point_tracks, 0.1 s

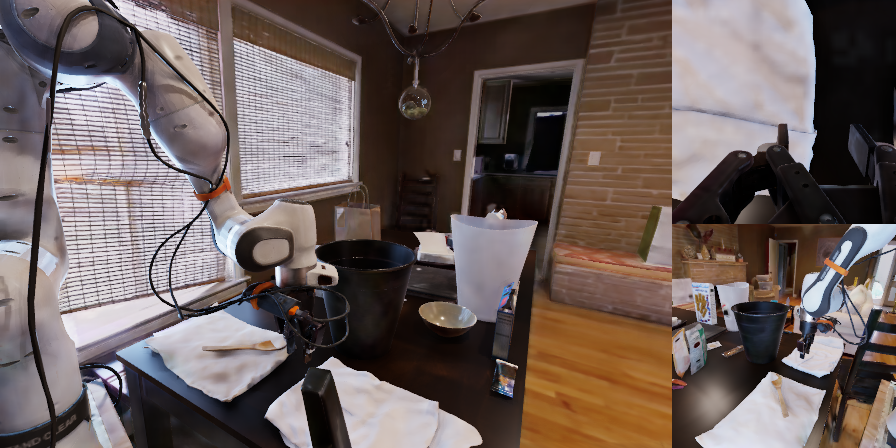R -84 289 736, 0 97 23, -78 -14 61, 49. Camera 541, 1 -98 -22
0: (297.3, 303.7, 0.709)
1: (310.0, 358.9, 0.715)
2: (288.1, 347.1, 0.757)

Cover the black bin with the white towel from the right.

0: (300.1, 328.0, 0.725)
1: (311.8, 382.2, 0.730)
2: (290.7, 369.1, 0.772)
